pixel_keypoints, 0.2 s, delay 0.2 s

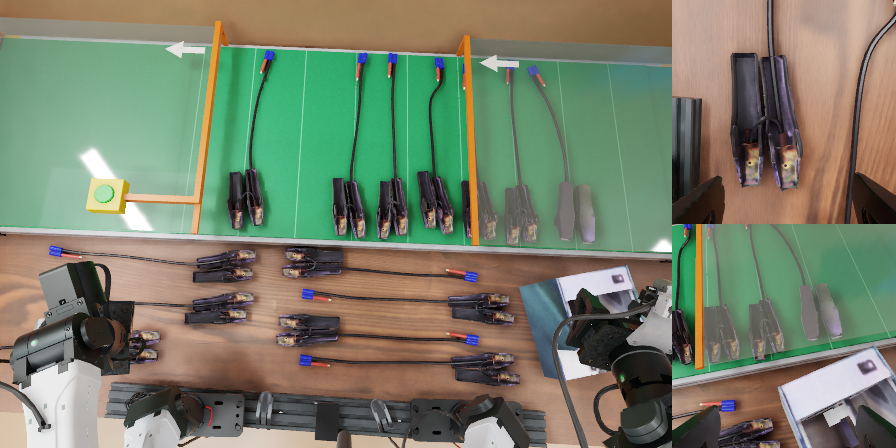R 364 107 575, 17 -56 81, 97 23 -5, 67. L -370 191 720, -30 25 92, -4 -97 25, 63. Camera 858, 2 -25 -97

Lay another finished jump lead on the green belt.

R807734500741608500801630500 L302639498315605500315684501
